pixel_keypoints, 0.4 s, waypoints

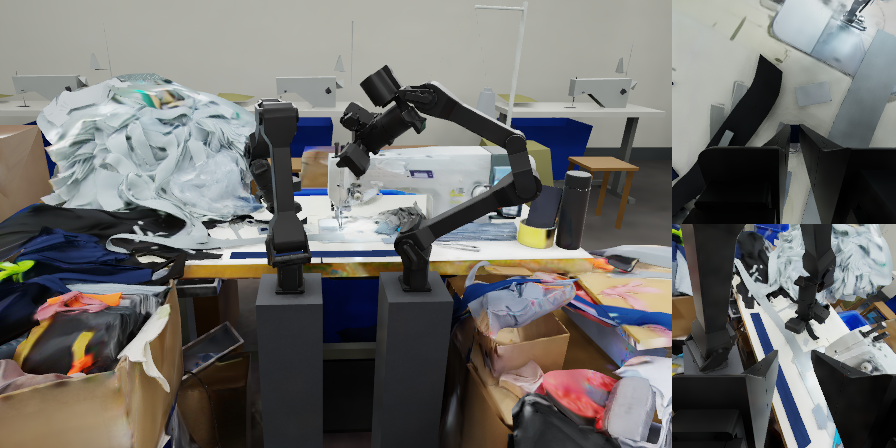R 17 -144 1071, -65 39 65, 35 -61 71, 34. L -140 -4 1365, 33 77 55, 53 33 -78, 7. Camera 525, 1 -93 -37

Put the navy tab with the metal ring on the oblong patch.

R545363501504412504511397499 L434450502454504498448498506
